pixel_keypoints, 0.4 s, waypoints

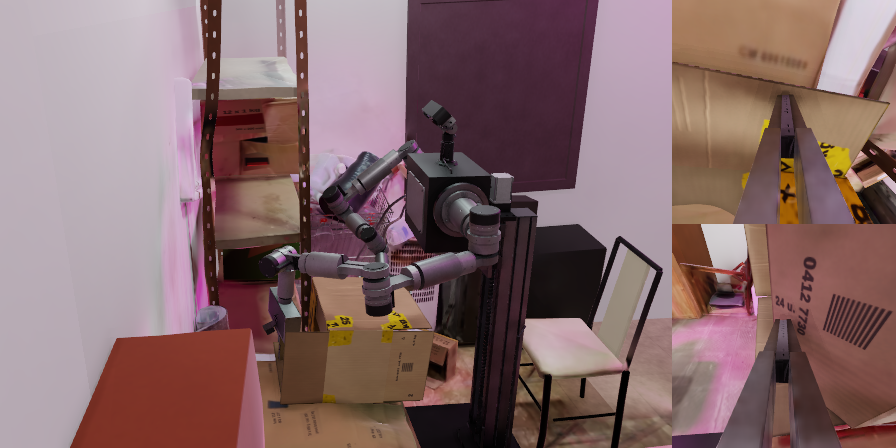R 147 281 1790, 0 63 -77, -100 -7 -6, 0. L -152 363 1717, -9 92 39, -35 -40 85, 0. Camera 1033, 0 -94 -34

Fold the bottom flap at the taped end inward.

R546605493550650492543649493 L448640500
